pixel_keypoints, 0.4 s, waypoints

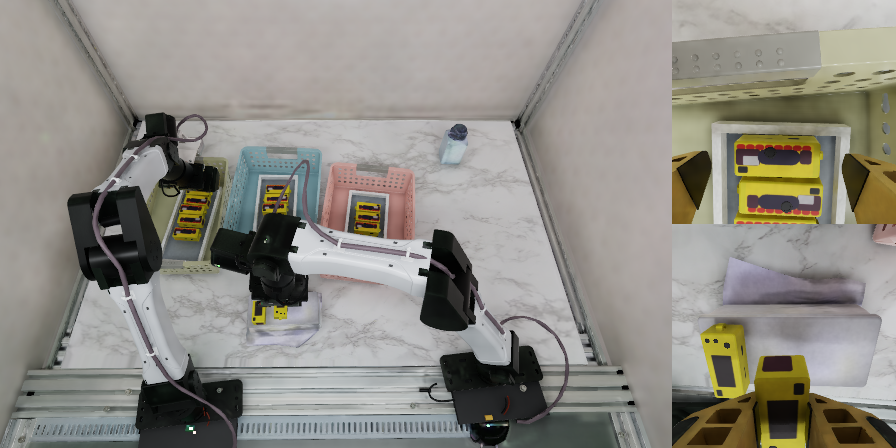R -108 149 766, -8 50 86, 100 0 9, 25. L -353 -104 987, 1 12 99, 100 7 -2, 78. Camera 856, 1 -51 -86

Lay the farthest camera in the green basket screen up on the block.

R441582527439618524456616521 L342424512380445510345442510
